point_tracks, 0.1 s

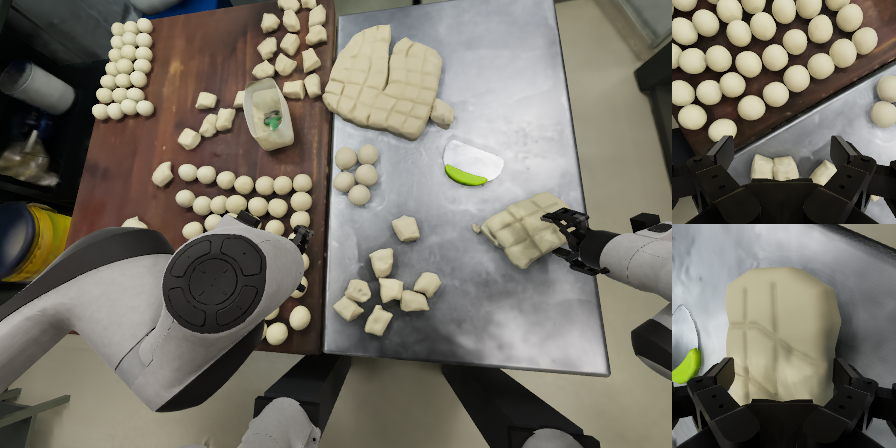R 508 24 638, -5 -22 97, 46 86 22, 85. L -87 75 516, -1 11 99, 52 -85 10, 85. Camera 763, -17 -21 -96
0: (602.7, 250.2, 0.521)
1: (545.0, 214.8, 0.627)
2: (557.7, 252.8, 0.650)
10: (277.1, 266.5, 0.396)
11: (304.7, 239.9, 0.521)
12: (275.4, 287.3, 0.511)

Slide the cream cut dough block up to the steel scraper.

0: (604.1, 243.6, 0.520)
1: (542.2, 209.7, 0.622)
2: (556.5, 245.8, 0.649)
10: (277.0, 266.6, 0.396)
11: (304.7, 239.9, 0.521)
12: (275.3, 287.3, 0.511)
